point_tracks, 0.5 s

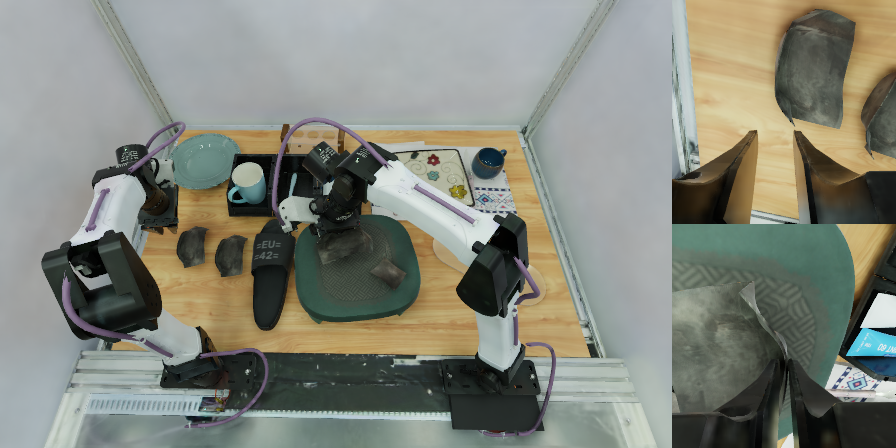R 1 10 781, -33 46 83, -30 -88 37, 5. L -404 8 855, -16 21 96, 98 -6 18, 26. Camera 856, -1 -51 -86
0: (357.5, 200.8, 0.682)
1: (338.4, 233.8, 0.776)
2: (334.9, 223.6, 0.785)
10: (150.9, 215.7, 0.740)
11: (178.0, 226.8, 0.859)
12: (157.8, 228.0, 0.851)

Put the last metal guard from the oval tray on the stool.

0: (352.2, 208.8, 0.713)
1: (333.4, 237.9, 0.809)
2: (330.6, 230.1, 0.816)
10: (150.8, 215.6, 0.740)
11: (178.2, 226.8, 0.859)
12: (157.6, 228.0, 0.851)
